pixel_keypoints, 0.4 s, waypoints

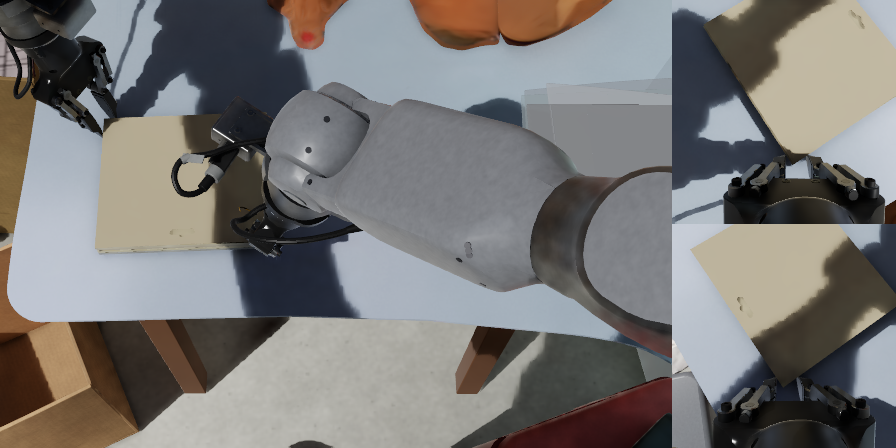R -77 17 1004, -23 28 93, 51 -78 36, 22. L -271 -115 1066, 20 51 84, -51 78 -36, 22. Camera 934, 0 -41 -91

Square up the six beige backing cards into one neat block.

R452476500424544500442504499 L228254500259380498286328503
